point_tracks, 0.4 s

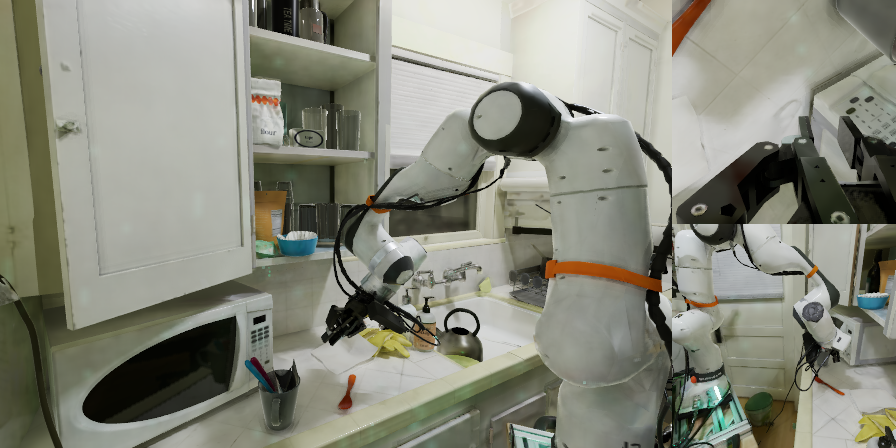R -17 309 876, -66 74 11, -64 -49 -60, 26. Camera 541, 0 -100 -10
0: (359.6, 307.0, 0.864)
1: (335.1, 341.0, 0.890)
2: (323.9, 336.3, 0.863)

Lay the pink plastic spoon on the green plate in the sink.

0: (348.7, 301.3, 0.831)
1: (317.5, 331.4, 0.861)
2: (308.4, 329.9, 0.814)
